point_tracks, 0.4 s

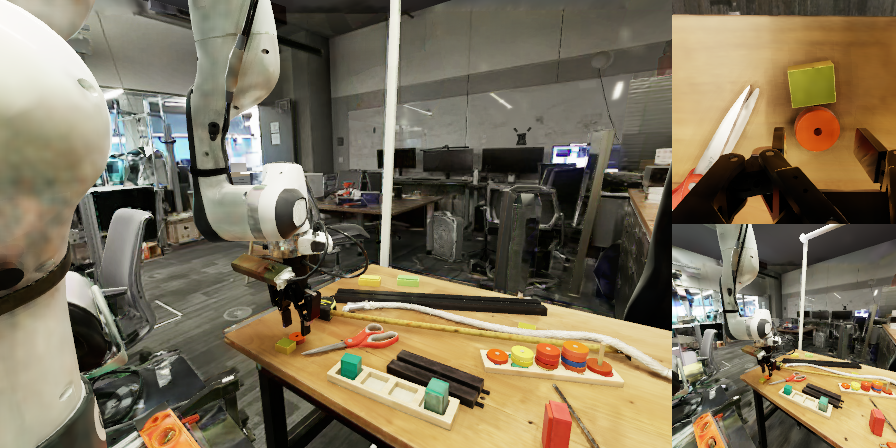R -85 220 710, 5 97 22, -76 -11 64, 50. Camera 395, -3 -98 -21
0: (291.9, 274.0, 0.683)
1: (307.8, 332.1, 0.687)
2: (285.2, 321.9, 0.732)

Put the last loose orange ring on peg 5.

0: (292.1, 282.4, 0.687)
1: (307.9, 340.0, 0.692)
2: (285.7, 329.4, 0.737)
